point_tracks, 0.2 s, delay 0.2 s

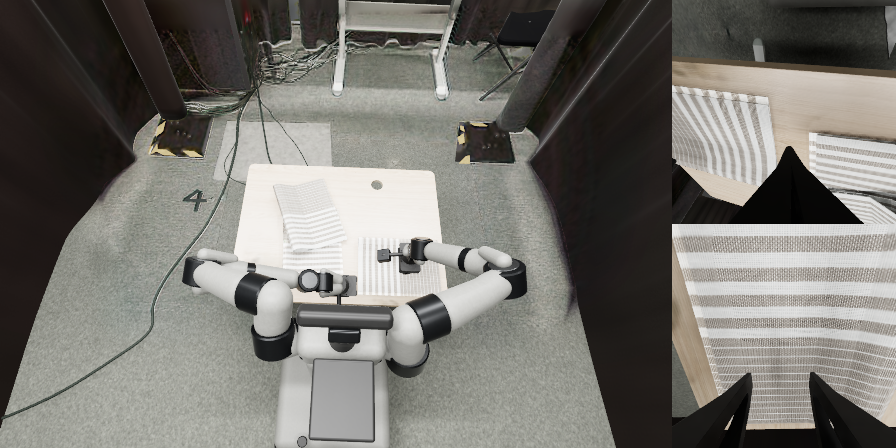R 246 151 1321, -2 47 88, 3 -88 47, 45. L 36 217 1266, 24 24 94, -97 3 24, 0. Camera 1299, 2 -47 -88
0: (411.9, 253.1, 1.215)
1: (405.6, 275.3, 1.306)
2: (404.6, 258.1, 1.337)
10: (338.2, 284.8, 1.153)
11: (343.6, 287.8, 1.268)
12: (349.4, 287.8, 1.263)

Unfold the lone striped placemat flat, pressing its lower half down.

0: (413.1, 260.4, 1.206)
1: (406.8, 282.5, 1.296)
2: (405.9, 264.9, 1.327)
10: (342.6, 288.1, 1.163)
11: (347.5, 290.9, 1.278)
12: (353.2, 291.0, 1.273)
